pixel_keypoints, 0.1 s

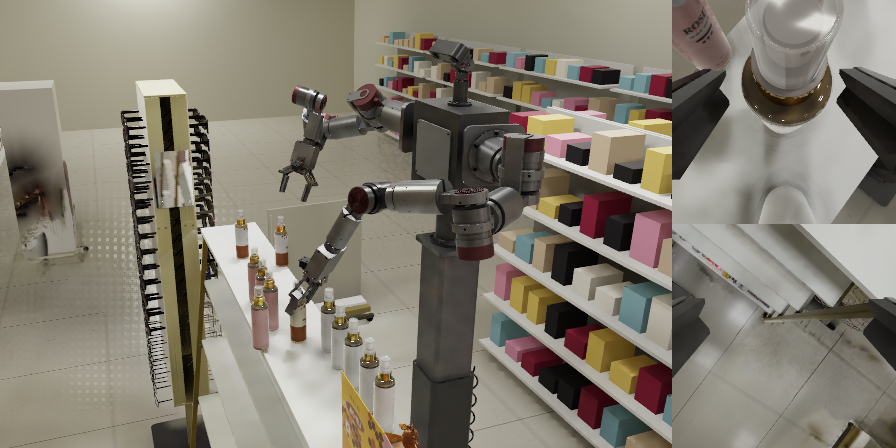R -155 -93 2334, -30 93 22, -83 -36 42, 82. L -94 201 1630, -43 73 54, 50 -30 81, 60. Camera 848, 0 -94 -34

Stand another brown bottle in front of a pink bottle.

R466413500 L482565498472605500452626496
